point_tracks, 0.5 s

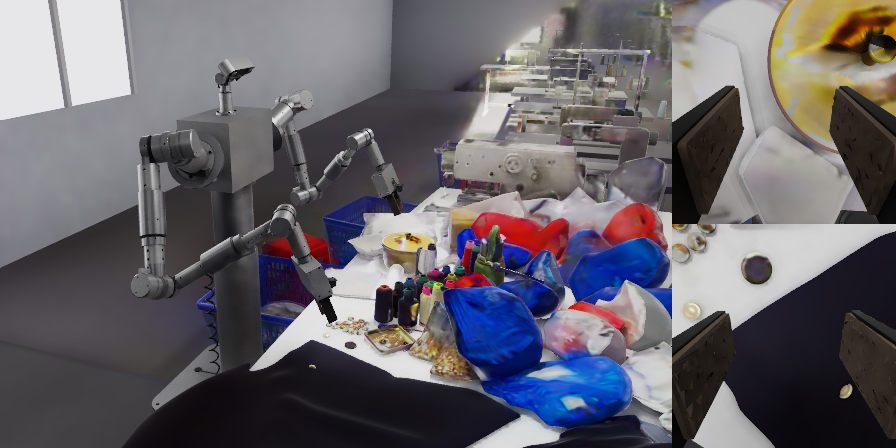R -21 236 1575, 35 88 33, 32 21 -92, 54. L 229 -53 2195, 40 90 19, -31 33 -89, 44. Camera 887, 0 -94 -34
0: (311.5, 274.6, 1.536)
1: (323.8, 308.3, 1.609)
2: (332.4, 318.1, 1.542)
10: (385.7, 180.0, 2.172)
11: (396.2, 212.3, 2.166)
12: (400.0, 207.0, 2.223)

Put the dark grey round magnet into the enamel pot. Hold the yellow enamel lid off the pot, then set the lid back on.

0: (349.7, 281.1, 1.577)
1: (343.1, 315.3, 1.649)
2: (360.6, 325.2, 1.597)
10: (396.5, 186.7, 2.094)
11: (404.7, 221.0, 2.092)
12: (408.9, 215.4, 2.148)
